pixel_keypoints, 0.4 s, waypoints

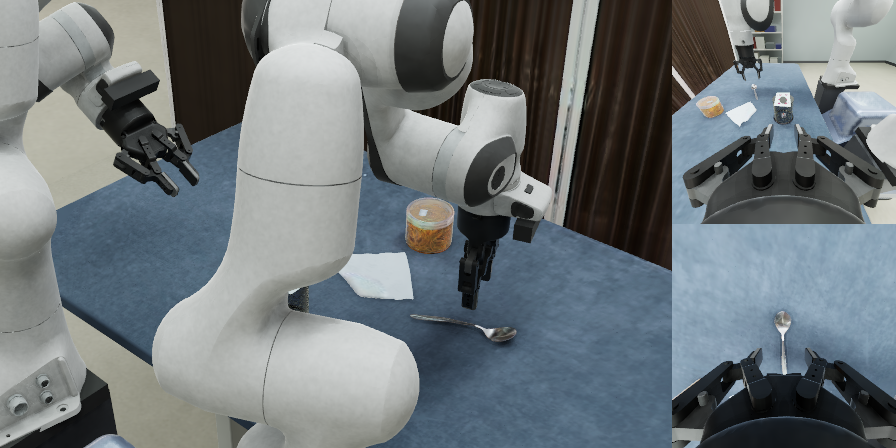R 210 94 1443, 0 82 57, -39 52 -76, 66. L -245 -69 1518, 66 72 -21, -66 43 -62, 34. Camera 982, 0 -82 -57

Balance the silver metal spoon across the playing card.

R642544526640626514632653536 L298355500332445500358424500
